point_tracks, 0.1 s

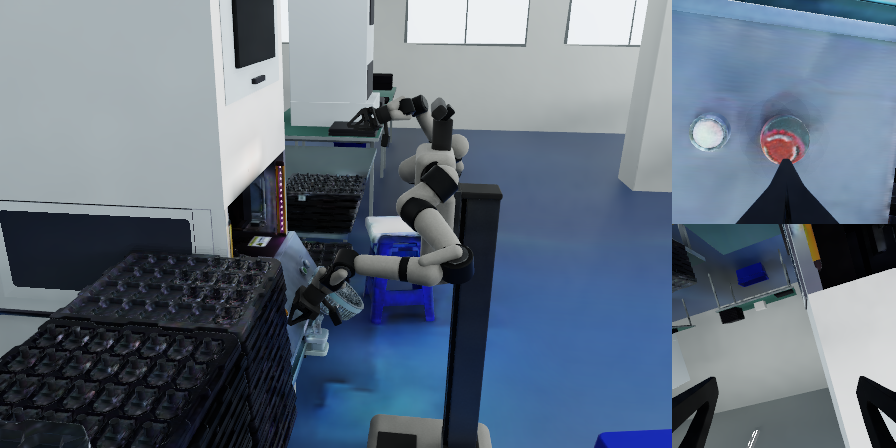R 61 -341 2056, -92 31 26, -25 6 -97, 89. L -126 274 1660, -62 74 26, 2 35 -94, 0. Camera 782, 0 -94 -34
0: (385.9, 113.8, 2.025)
1: (356.9, 127.5, 2.109)
2: (349.9, 124.4, 2.003)
10: (317.2, 291.2, 1.629)
11: (291.1, 323.6, 1.651)
12: (291.4, 320.0, 1.669)

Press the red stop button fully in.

0: (385.9, 113.7, 2.025)
1: (356.9, 127.5, 2.109)
2: (349.9, 124.3, 2.003)
10: (315.5, 293.3, 1.630)
11: (289.4, 325.5, 1.651)
12: (289.7, 322.0, 1.670)
